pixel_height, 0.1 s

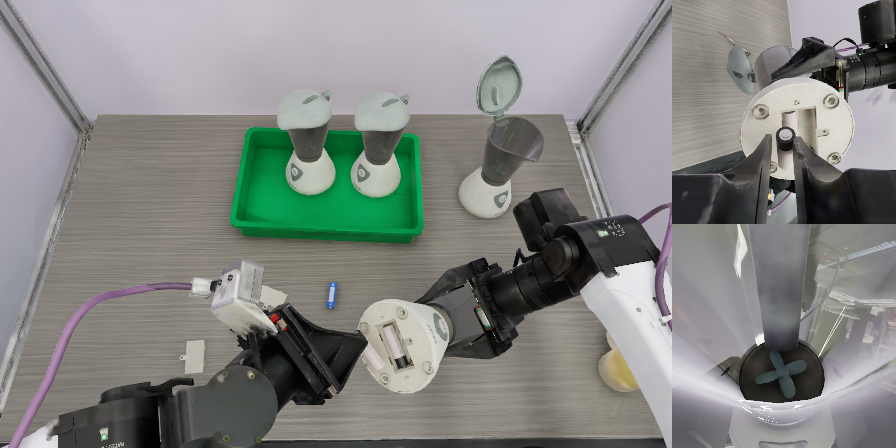R 129 601 195, -70 71 -10, 39 26 -88, 62. L 17 522 154, 58 32 75, 59 -80 -12, 13. Camera 850, 0 86 50, 100 -1 0

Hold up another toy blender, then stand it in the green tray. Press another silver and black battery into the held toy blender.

R433327250500500500460 L355332345504498492487
